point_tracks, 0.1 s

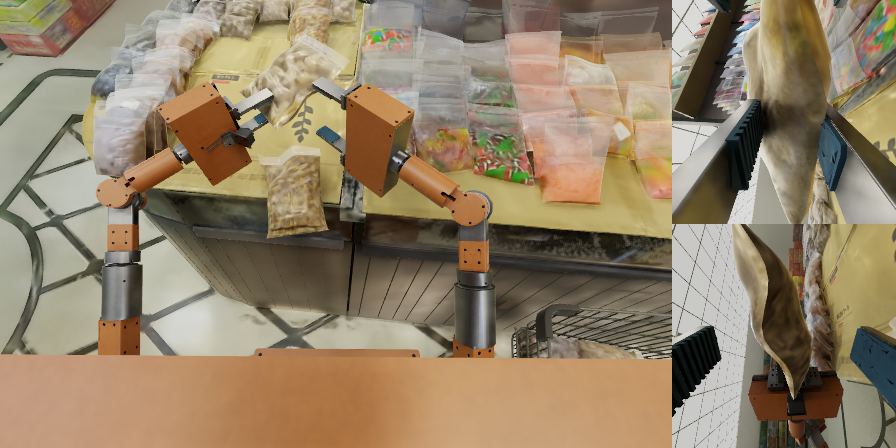R -20 -194 548, -71 -60 38, 1 52 85, 88. L -123 -212 574, 79 -57 24, 8 47 88, 30. Base. Camera 575, 0 -53 -85
0: (377.0, 146.7, 0.503)
1: (322.9, 82.6, 0.502)
2: (325.4, 134.9, 0.594)
10: (208.4, 139.7, 0.546)
11: (270.9, 116.5, 0.596)
12: (263.5, 94.1, 0.552)
base: (0.000, 0.000, 0.000)

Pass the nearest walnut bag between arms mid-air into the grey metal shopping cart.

0: (375.9, 145.5, 0.503)
1: (321.9, 81.2, 0.502)
2: (324.5, 133.7, 0.594)
10: (208.3, 139.8, 0.545)
11: (268.6, 110.1, 0.583)
12: (265.7, 101.2, 0.565)
